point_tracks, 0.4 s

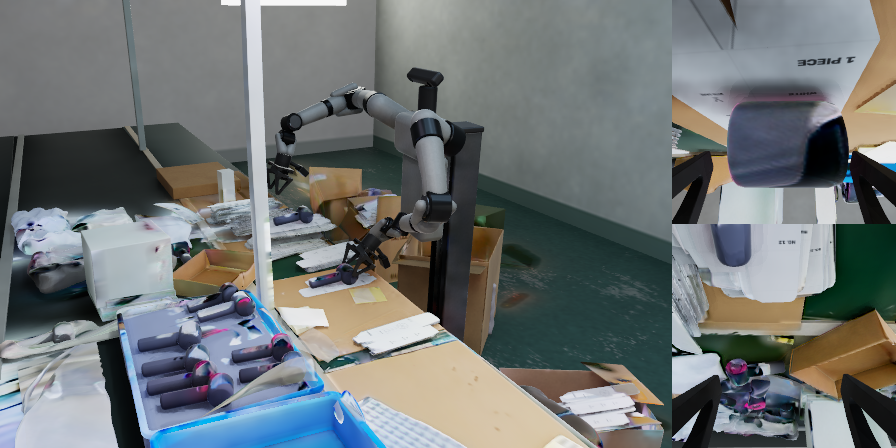R -227 -130 2178, -30 93 18, 45 31 -84, 77. L 47 148 1983, -63 77 2, 36 32 -88, 88. Camera 869, 0 -94 -34
0: (283.7, 157.7, 2.156)
1: (269.6, 185.4, 2.218)
2: (279.1, 192.3, 2.137)
10: (372.9, 240.4, 1.980)
11: (356.4, 274.4, 1.935)
12: (344.2, 261.9, 2.030)

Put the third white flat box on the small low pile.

0: (283.7, 157.7, 2.156)
1: (269.6, 185.4, 2.219)
2: (279.2, 192.3, 2.137)
10: (364.0, 219.6, 1.966)
11: (349.7, 254.9, 1.927)
12: (337.3, 243.5, 2.017)
